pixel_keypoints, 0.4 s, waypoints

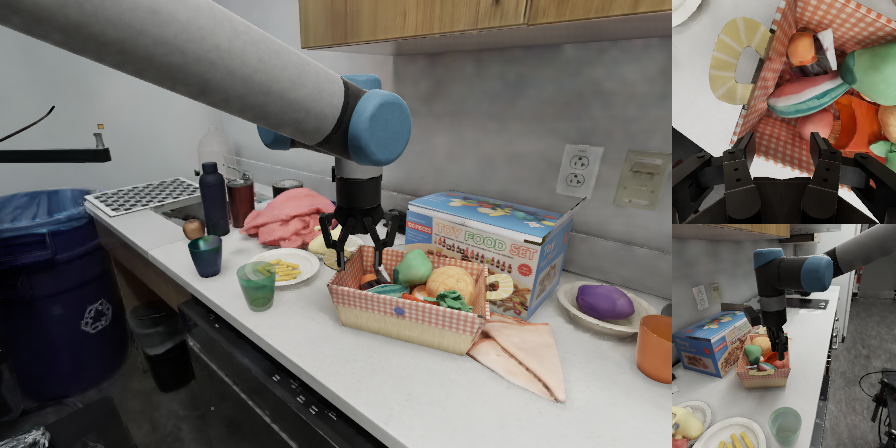R 41 65 629, 3 94 34, 100 -3 -2, 50. Camera 431, -2 -93 -37

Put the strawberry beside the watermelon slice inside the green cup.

R544464491526567474567559494
